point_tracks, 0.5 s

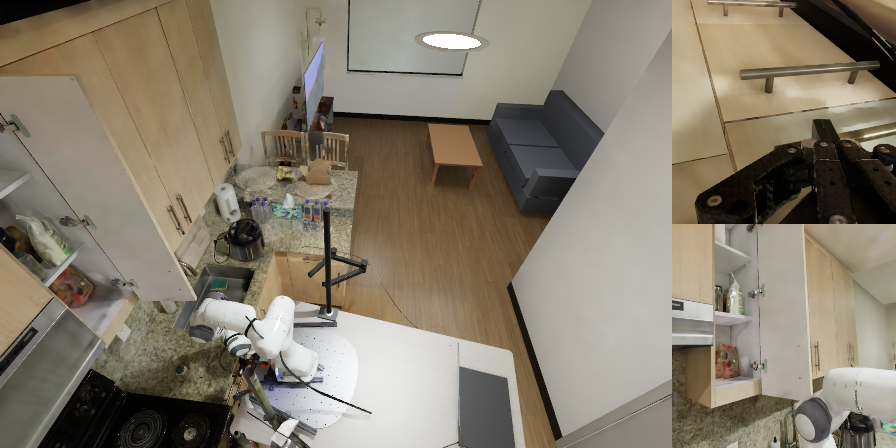R -558 873 1860, -37 85 37, 1 40 -92, 0. Camera 1858, 0 -72 -69
0: (245.3, 360.0, 1.816)
1: (240.3, 373.0, 1.870)
2: (239.4, 375.9, 1.851)

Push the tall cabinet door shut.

0: (227.9, 359.9, 1.689)
1: (232.3, 372.8, 1.756)
2: (230.8, 376.1, 1.739)
